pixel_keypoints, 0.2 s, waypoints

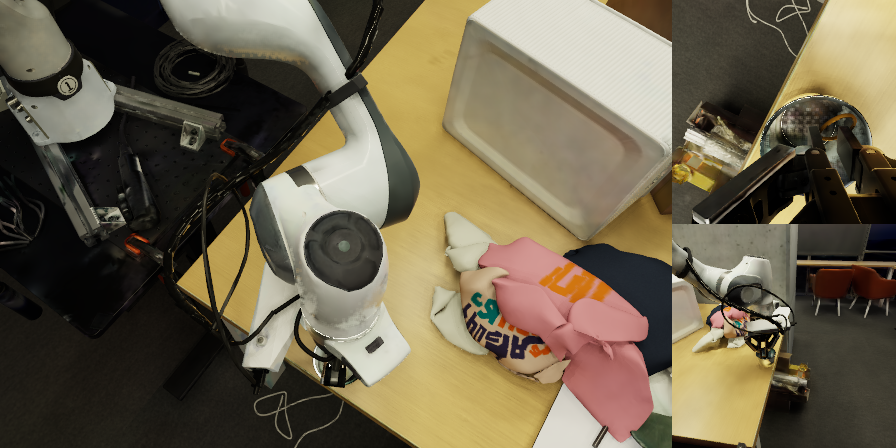R 3 188 702, -2 49 87, 11 -87 49, 18. Camera 751, 0 -50 -86

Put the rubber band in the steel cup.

R509665504506711508508692496
